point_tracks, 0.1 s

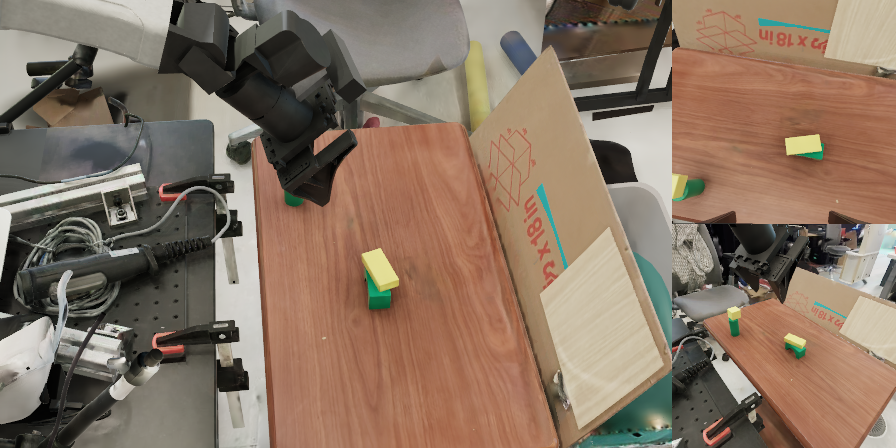R -30 -57 1138, 59 40 70, 27 72 -64, 74. Camera 1009, 0 -67 -74
0: (247.7, 131.3, 1.054)
1: (302.3, 151.9, 1.168)
2: (322.0, 204.4, 1.108)

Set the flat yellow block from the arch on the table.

0: (275.8, 163.4, 1.081)
1: (319.6, 179.0, 1.199)
2: (344.7, 231.3, 1.142)
